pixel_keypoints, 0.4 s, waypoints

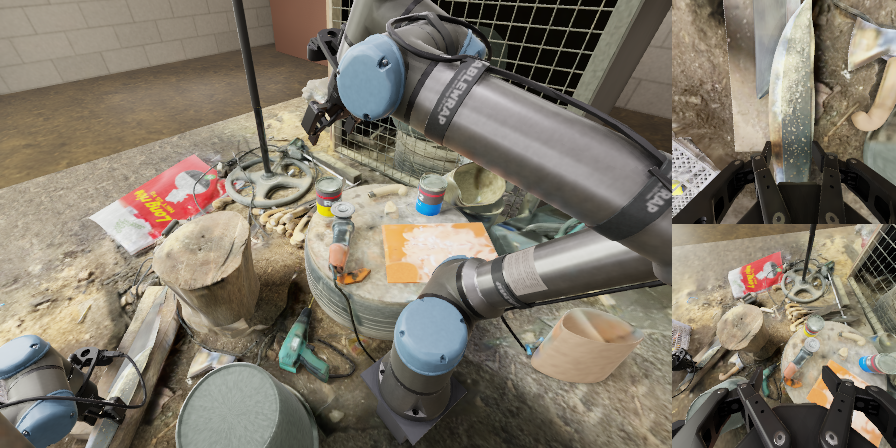R -12 -184 656, -28 42 86, 80 -39 45, 88. L -547 468 745, 6 76 65, 100 -6 -2, 62. Camera 919, -1 -75 -66

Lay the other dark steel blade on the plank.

L248766511296794509257796510
